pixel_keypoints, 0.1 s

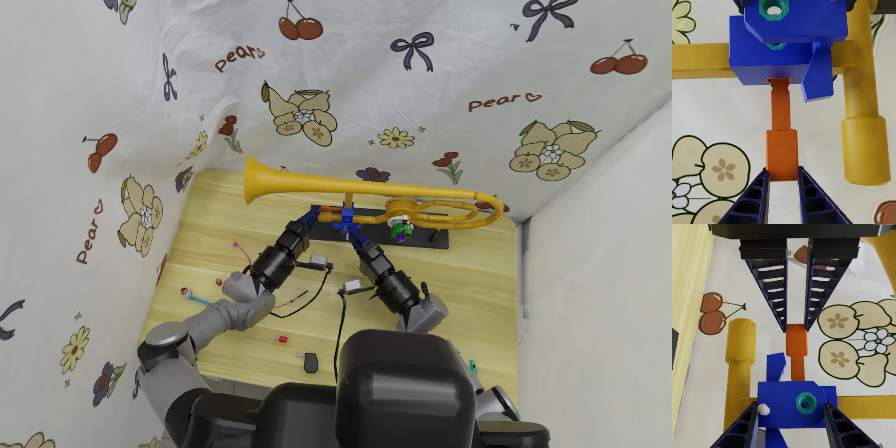R 33 21 1227, -65 -69 31, 1 -41 -91, 41. L -46 -36 1243, 61 -71 35, -1 43 90, 19. Camera 1292, 1 -41 -91

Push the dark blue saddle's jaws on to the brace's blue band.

R544562500512514485513510515 L455530500485482493484477507
